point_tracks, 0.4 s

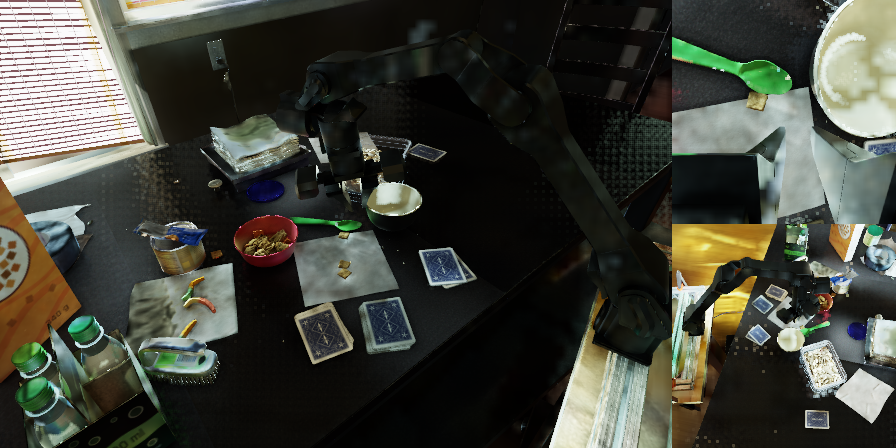R 38 -35 719, 21 69 70, 98 -18 -11, 18. Camera 503, -6 -79 -61
0: (344.4, 151.4, 0.636)
1: (346.7, 206.9, 0.721)
2: (367.2, 203.1, 0.717)

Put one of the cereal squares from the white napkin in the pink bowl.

0: (340.2, 193.5, 0.628)
1: (331.1, 247.0, 0.709)
2: (357.0, 251.3, 0.696)
